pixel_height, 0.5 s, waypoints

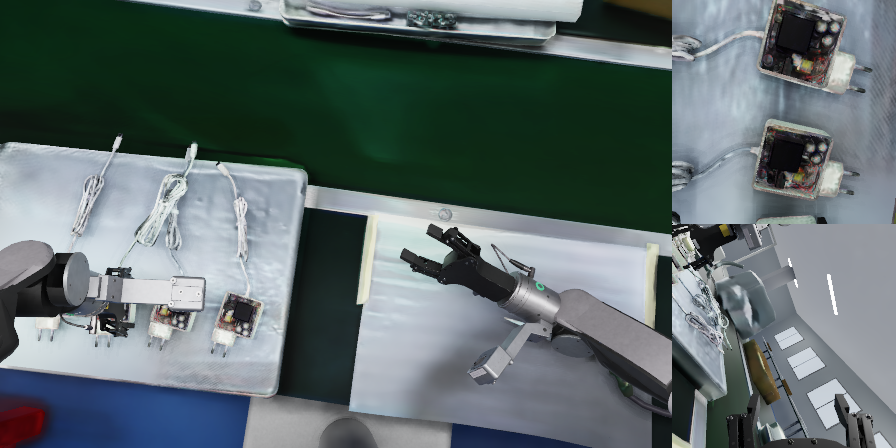R 120 822 148, -87 -22 43, 37 -89 28, 70. L -313 916 77, 0 100 0, -2 0 -100, 59. Camera 981, 0 98 21, 100 0 0

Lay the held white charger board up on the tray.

R423246159500500500501 L128303059500499500511
